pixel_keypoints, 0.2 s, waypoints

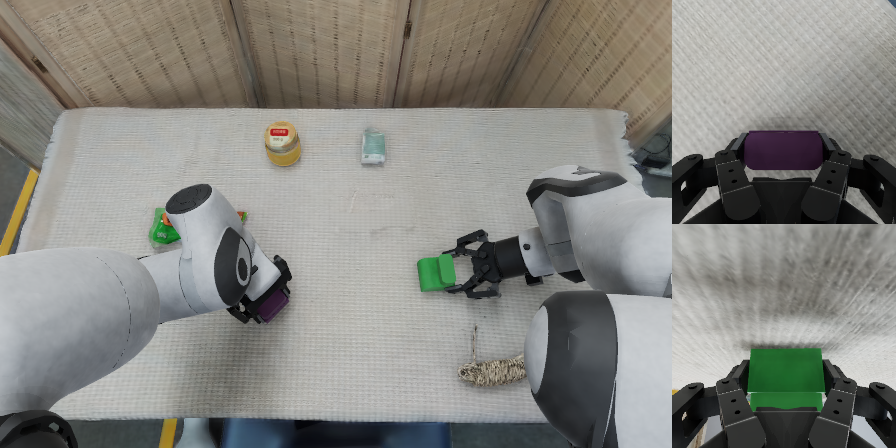R 236 101 870, -78 29 56, 6 92 -38, 59. L -128 161 835, 24 60 76, -68 66 -31, 59. Camera 866, -1 -39 -92

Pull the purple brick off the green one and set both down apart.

R671553498613563487617591504 L413568517431623525444603508
